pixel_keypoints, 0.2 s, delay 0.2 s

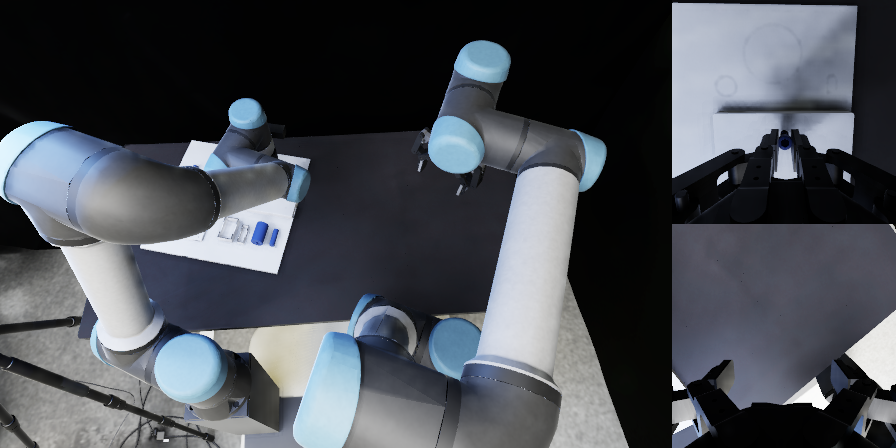R 216 -93 852, 0 50 87, 77 56 -32, 85. L -181 -122 1160, 5 41 91, 98 16 -12, 12. Camera 1007, 0 -50 -87

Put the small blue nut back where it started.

R618374500582412501627454499 L427401503439437504433436502
